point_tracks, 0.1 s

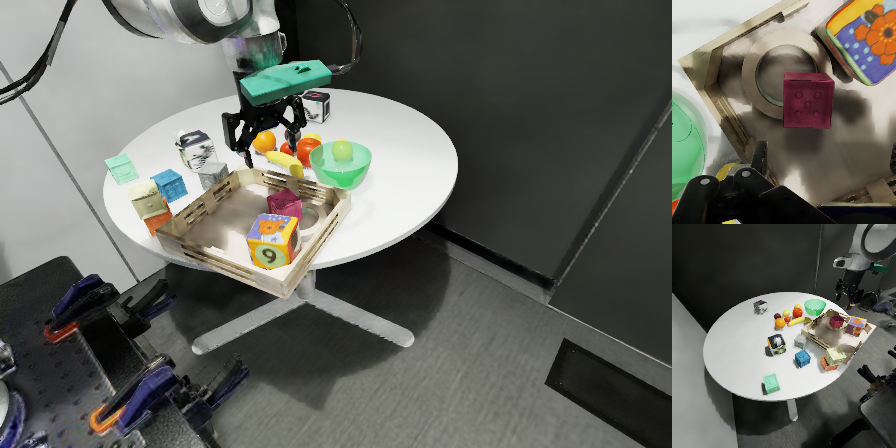R -119 -121 634, 4 75 66, -81 41 -42, 84. Camera 487, -2 -76 -66
0: (260.4, 95.0, 0.554)
1: (296.0, 150.3, 0.656)
2: (246.8, 168.8, 0.611)

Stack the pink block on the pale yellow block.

0: (269.8, 109.2, 0.579)
1: (300.9, 161.0, 0.681)
2: (254.4, 179.0, 0.634)
